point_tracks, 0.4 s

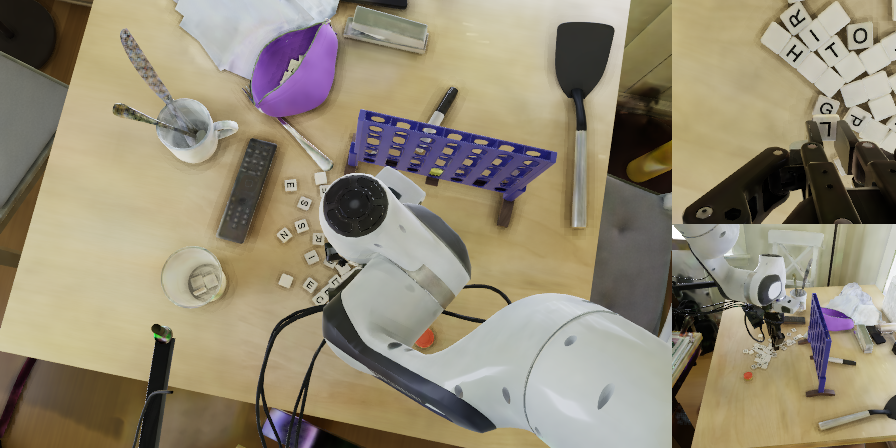R 58 45 1004, 11 18 98, -98 15 9, 17. Camera 1051, 1 -17 -99
0: (368.8, 241.4, 0.887)
1: (385.9, 251.9, 1.003)
2: (362.0, 255.4, 1.006)

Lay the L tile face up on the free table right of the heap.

0: (464.3, 273.5, 0.878)
1: (455.4, 280.8, 0.996)
2: (442.4, 281.8, 0.996)
